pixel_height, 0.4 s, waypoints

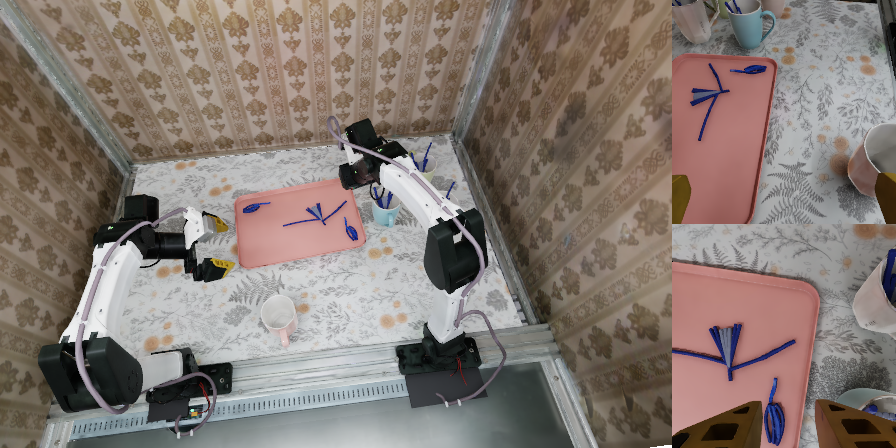R 30 769 636, -23 84 50, 92 3 39, 25. L -262 729 407, 83 50 26, 30 -1 -95, 93. Camera 961, -2 84 54, 100 2 0

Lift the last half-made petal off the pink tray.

R326210076454486476499 L226246232500500500501
